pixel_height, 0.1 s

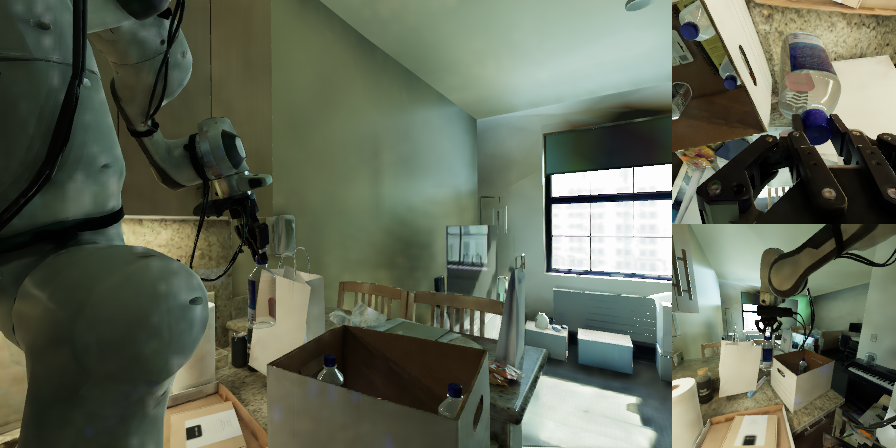R -196 80 850, 24 94 24, -68 -1 74, 29. Camera 547, 0 0 100, 100 1 0

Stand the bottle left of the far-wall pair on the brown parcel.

R231264448498513499471
